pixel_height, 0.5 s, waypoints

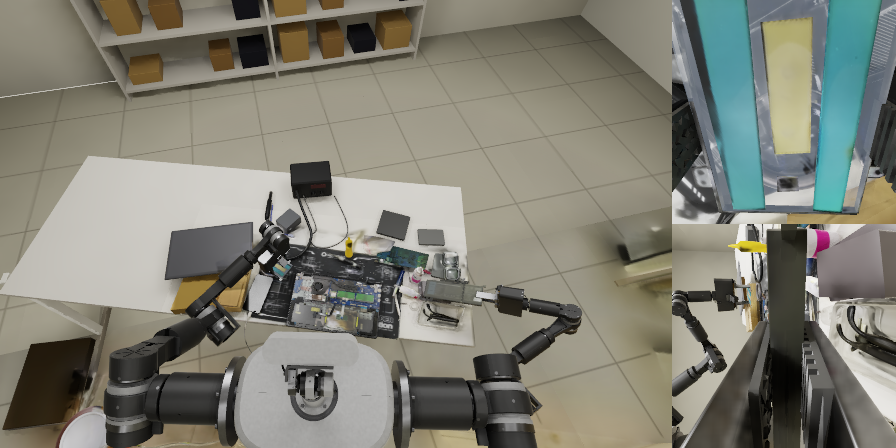R 519 1261 503, -88 34 34, 33 94 -10, 9. L -245 1358 678, 0 100 -1, -59 -1 -81, 72. Camera 1428, 0 84 54, 100 0 0

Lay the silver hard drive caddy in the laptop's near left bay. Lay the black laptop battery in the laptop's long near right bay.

R480296175500500500491 L277265074500498500459
